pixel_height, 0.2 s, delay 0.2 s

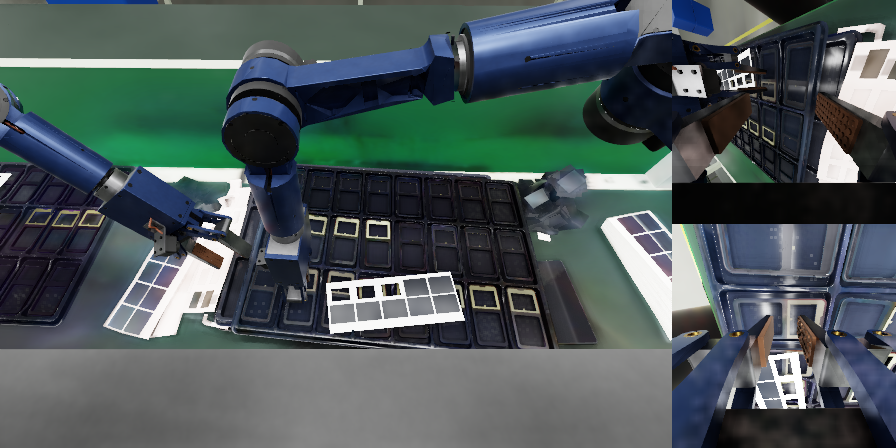R -62 510 207, 0 100 0, 8 0 100, 25. L -169 453 234, 61 78 -13, -79 61 4, 64. Base. Head 0 57. Camera 570, -1 84 55, 100 1 0

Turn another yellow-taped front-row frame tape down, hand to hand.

R302287059500500500501 L231256117500500500502 E500499
